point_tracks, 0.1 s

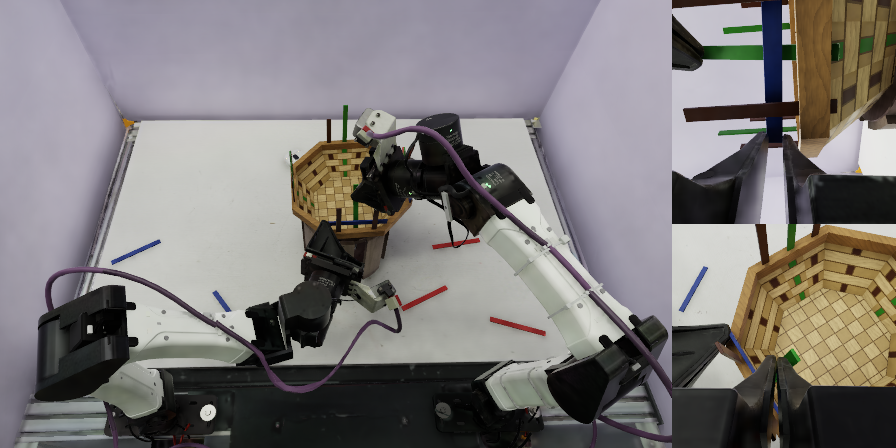R 35 -52 760, -79 -8 61, 46 -74 50, 0. L -15 12 792, 34 -77 54, -8 55 83, 10. Camera 927, 1 -55 -84
0: (421.9, 196.3, 0.687)
1: (354.4, 197.1, 0.755)
2: (359.6, 188.8, 0.765)
10: (301.1, 288.9, 0.727)
11: (326.7, 235.3, 0.804)
12: (327.8, 226.1, 0.780)

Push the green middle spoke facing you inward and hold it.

10: (301.5, 291.8, 0.731)
11: (327.5, 236.5, 0.803)
12: (328.1, 230.4, 0.787)
